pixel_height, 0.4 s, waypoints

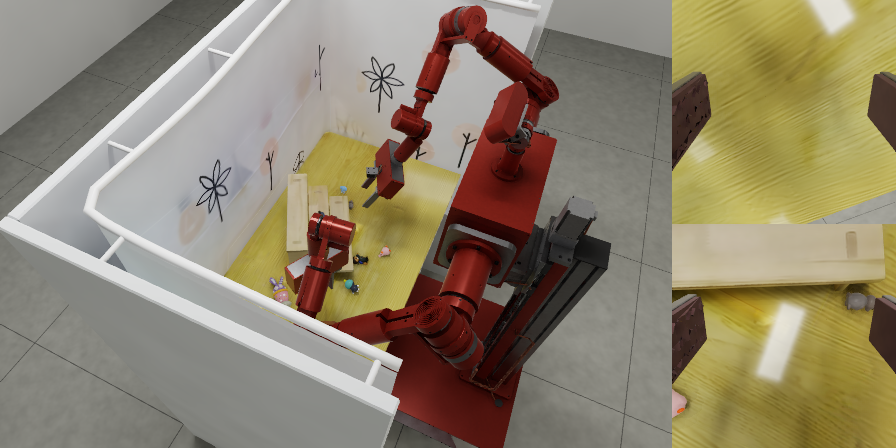R 97 1145 960, -45 89 0, 0 0 100, 70. L -43 1164 634, 0 100 -1, 82 1 58, 69. Camera 1302, 0 80 59, 100 0 0

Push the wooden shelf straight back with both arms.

R360210085500497482482 L348274099501542500483
